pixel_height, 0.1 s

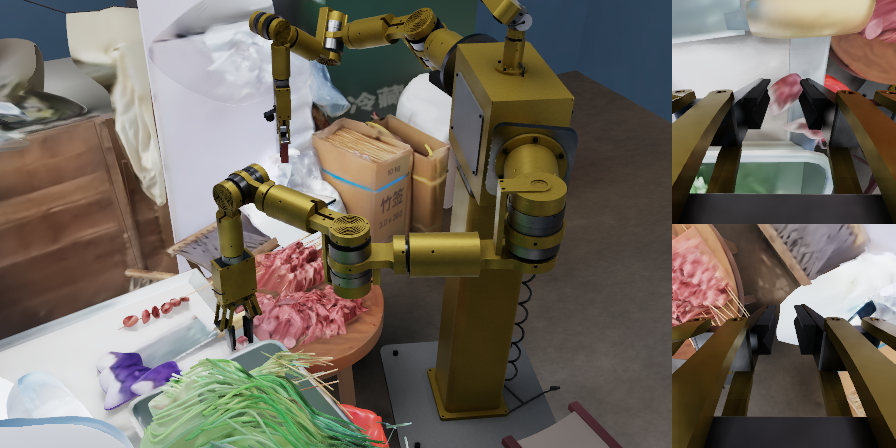R -150 1132 2006, -1 100 -2, -16 2 99, 19. L -211 1197 1297, 0 100 0, 82 0 57, 29. Camera 1369, 0 56 83, 100 0 0

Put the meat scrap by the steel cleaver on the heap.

R284155237500500500499 L240334186500499500495
